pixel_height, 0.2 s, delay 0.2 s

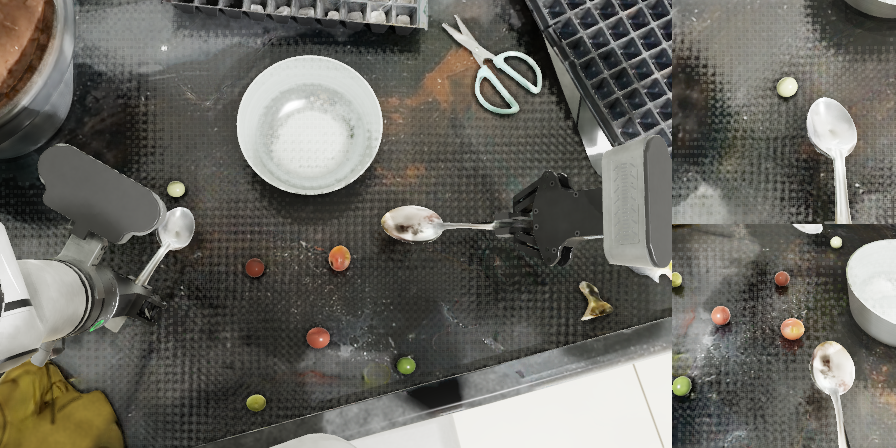R 189 794 162, -63 78 5, 0 -6 100, 10. L -182 804 97, 4 99 15, 87 4 -49, 13. Camera 873, 2 98 20, 100 -2 0

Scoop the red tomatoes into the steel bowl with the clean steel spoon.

R492204095503470484490 L185293087488527508487
